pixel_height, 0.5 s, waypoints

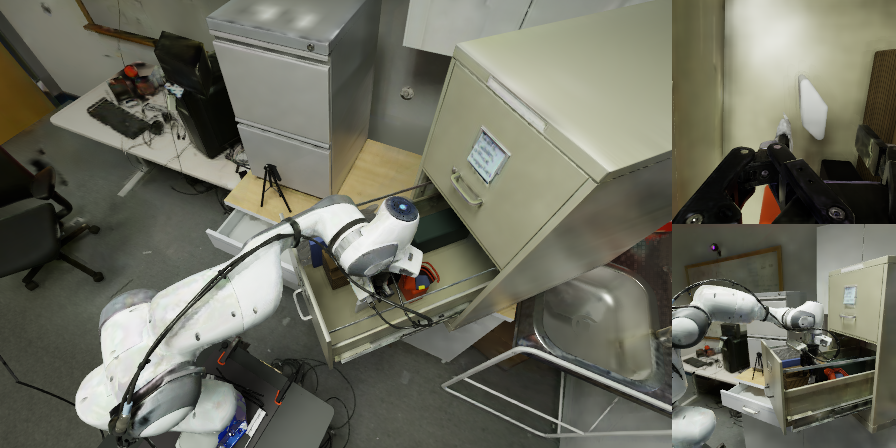R 92 824 358, -9 100 -3, -43 -1 90, 51. Camera 1098, 0 82 57, 100 0 0

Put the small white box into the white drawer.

R366299206499498500499
